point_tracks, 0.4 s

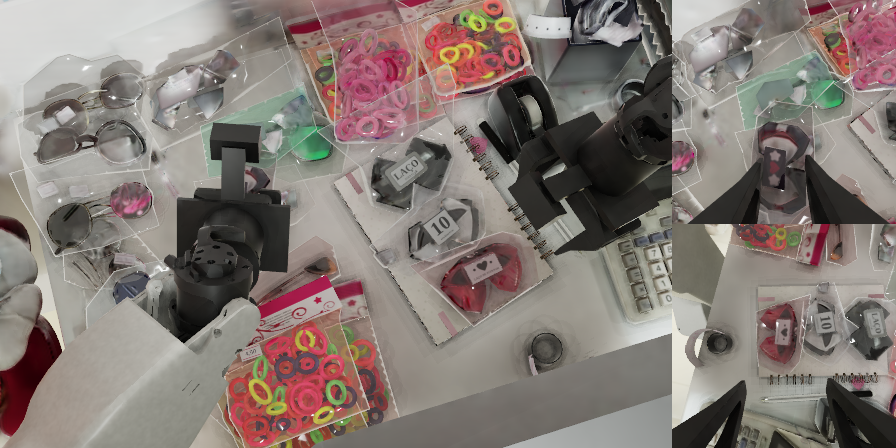R 196 -7 888, -40 46 79, -51 -83 22, 66. L -91 -25 940, 4 -40 92, 100 7 -1, 34. Camera 982, 0 -26 -96
0: (627.1, 149.3, 0.793)
1: (570.8, 254.5, 0.878)
2: (519.3, 178.7, 0.898)
10: (228.1, 251.0, 0.830)
11: (271.9, 201.3, 0.940)
12: (218.1, 197.3, 0.940)

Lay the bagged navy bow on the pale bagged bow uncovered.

0: (627.3, 149.0, 0.793)
1: (571.4, 254.9, 0.878)
2: (519.1, 177.9, 0.898)
10: (231.0, 253.9, 0.848)
11: (271.3, 204.3, 0.958)
12: (224.5, 201.0, 0.958)
